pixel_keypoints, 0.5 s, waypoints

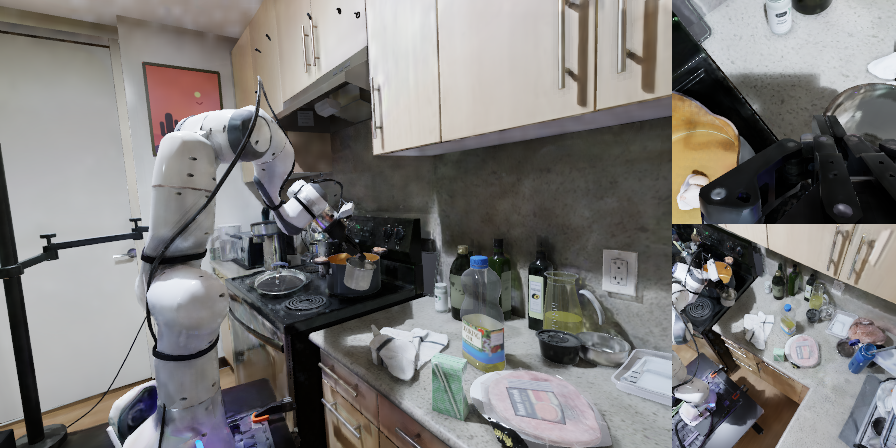R 92 119 1145, 69 71 12, -9 25 -96, 5. Camera 465, -7 -99 -10

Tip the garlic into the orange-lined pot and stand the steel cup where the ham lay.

R497580475527606464527609472
